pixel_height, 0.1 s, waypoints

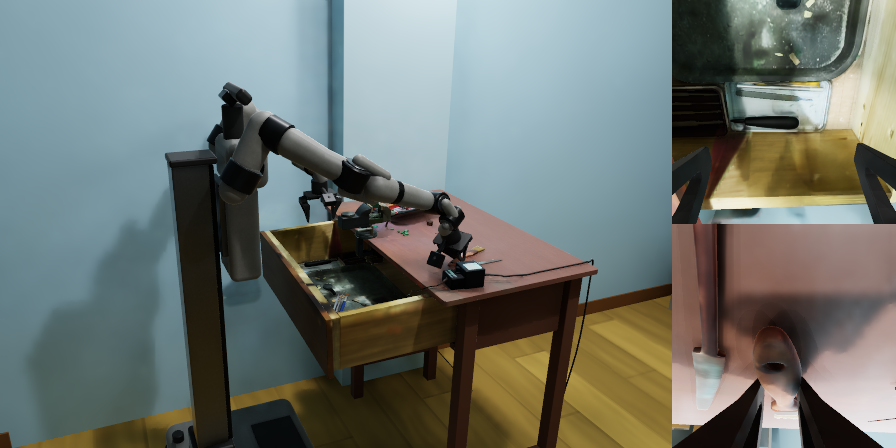R 374 709 1646, 38 85 37, -70 1 71, 21. L -53 679 1931, 2 100 1, -93 2 -35, 89. Camera 722, 0 34 94, 100 0 0

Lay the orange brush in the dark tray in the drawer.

R460250037499500501479
